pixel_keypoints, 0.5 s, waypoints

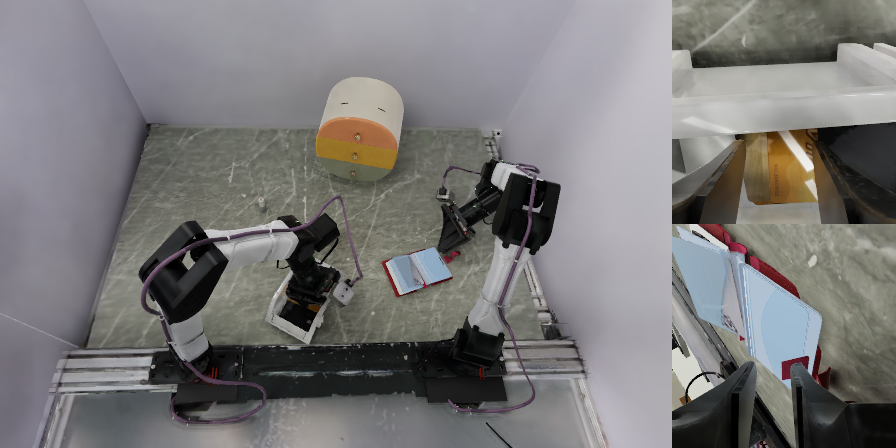R 284 61 1028, -76 55 35, 54 23 81, 23. L -63 183 947, 29 73 62, -47 67 -58, 38. Camera 938, 4 -51 -86

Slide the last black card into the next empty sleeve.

R645497500603532497608537503 L457562500470621504478601495
